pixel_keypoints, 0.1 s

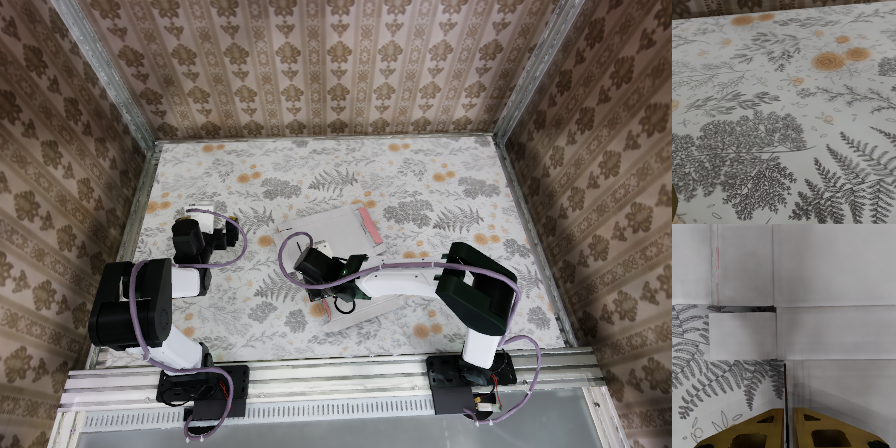R -47 148 955, -32 13 94, 91 -23 34, 1. L -331 -10 996, -6 -56 82, 100 1 8, 93. Camera 935, 1 -52 -86

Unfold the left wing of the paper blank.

R495588501479587502483586499 L366536500400495500353494500
